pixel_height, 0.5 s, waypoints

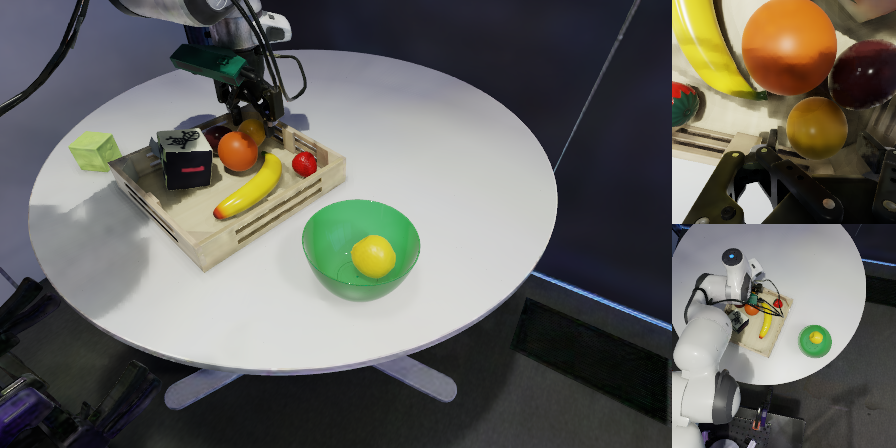R -160 405 678, 0 100 0, -86 0 52, 79. Camera 444, 1 70 71, 100 -1 0

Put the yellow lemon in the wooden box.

R247107096500500500499
